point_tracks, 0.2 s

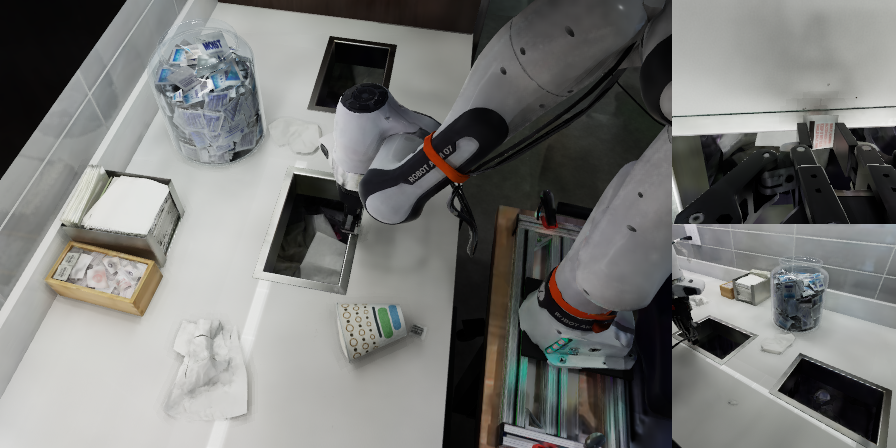R 35 1 1043, -2 54 84, -24 81 -53, 24. Camera 905, 0 -55 -84
0: (356.3, 188.8, 0.942)
1: (355.7, 215.7, 1.054)
2: (350.9, 233.3, 1.031)

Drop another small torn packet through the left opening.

0: (336.0, 187.2, 0.941)
1: (337.6, 216.8, 1.051)
2: (334.5, 230.3, 1.033)
